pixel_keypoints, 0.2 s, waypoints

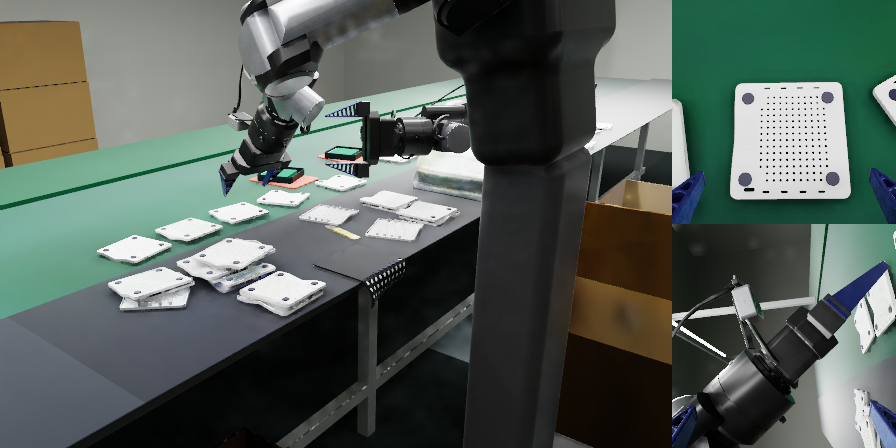R -14 -183 1357, -98 4 -19, 0 97 23, 103. L -201 -82 1378, -43 56 71, 74 -24 63, 102. Camera 454, 0 -94 -34

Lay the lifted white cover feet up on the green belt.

R546374500494331499494419501 L435379483439424486391441483
